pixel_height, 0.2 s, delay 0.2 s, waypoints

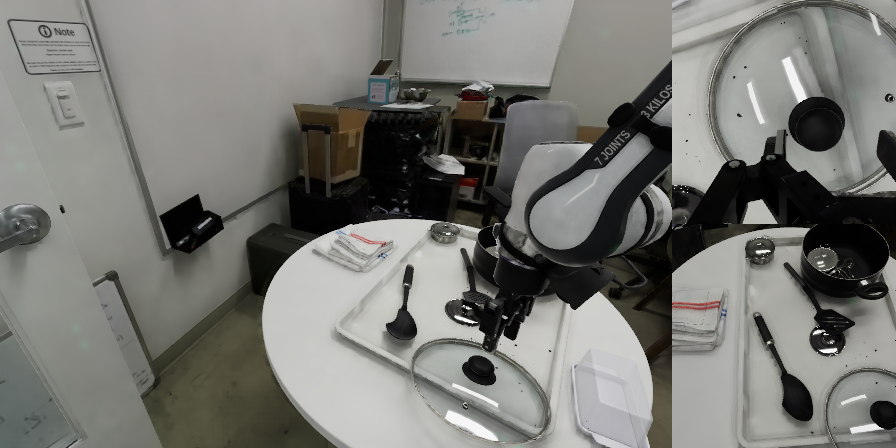R 282 460 426, -9 99 -13, -80 -15 -58, 68. Camera 598, 0 47 88, 100 1 0

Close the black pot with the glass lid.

R489339130501500501501
